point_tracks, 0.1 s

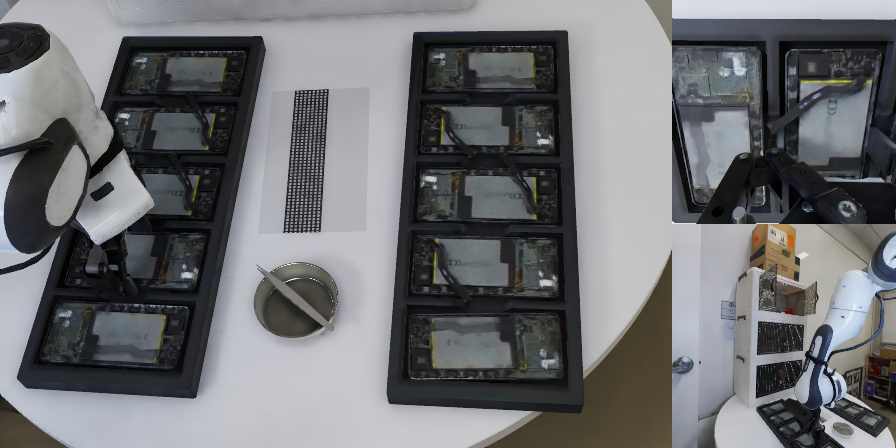R -217 39 1017, 12 54 83, 10 -84 53, 71. Camera 864, -12 -54 -83
0: (100.2, 197.7, 0.917)
1: (127.3, 297.0, 0.993)
2: (145.4, 224.7, 1.041)

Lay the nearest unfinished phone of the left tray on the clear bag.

0: (97.4, 193.9, 0.910)
1: (127.3, 285.0, 0.992)
2: (141.2, 230.4, 1.028)
